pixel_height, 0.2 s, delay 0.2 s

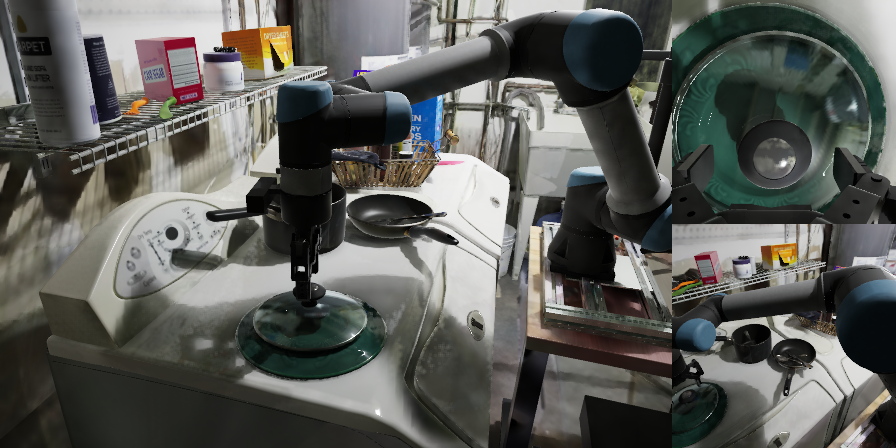R -44 387 697, 0 100 0, 10 0 100, 80. Camera 467, 0 38 92, 100 0 0

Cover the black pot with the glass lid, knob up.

R308287070500500500499
